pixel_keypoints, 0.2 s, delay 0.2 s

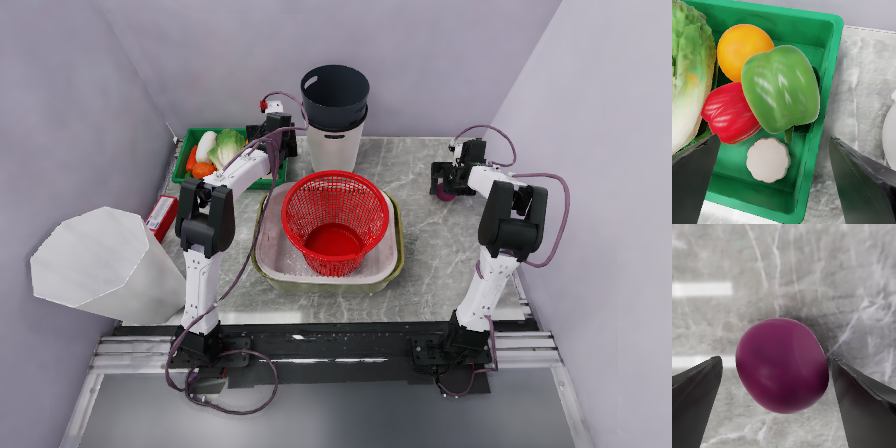R 365 -114 1036, -3 -9 100, 100 1 3, 89. L -206 -244 985, -28 -45 85, 96 -14 24, 89. Camera 864, 2 -51 -86

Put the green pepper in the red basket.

R634439415598439425636441425 L443400548455383544420388542
